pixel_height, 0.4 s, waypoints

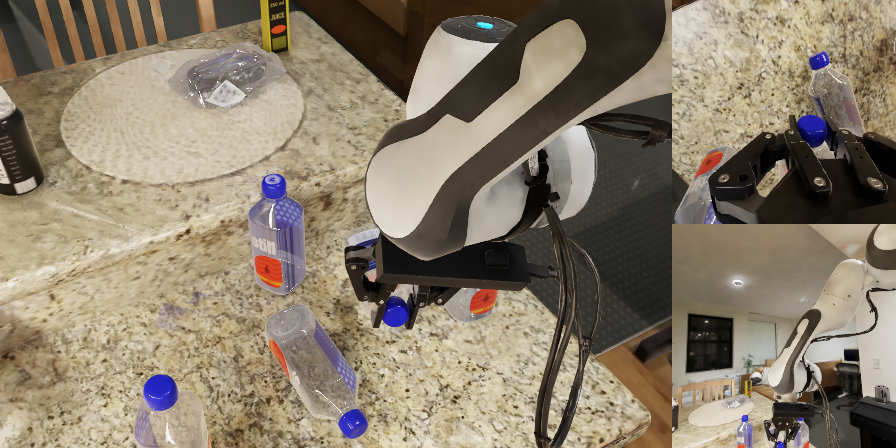R 63 601 513, -15 99 -3, -99 -15 -7, 32. Camera 741, 0 67 74, 100 0 0

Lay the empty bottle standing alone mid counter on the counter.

R460351068536457495468
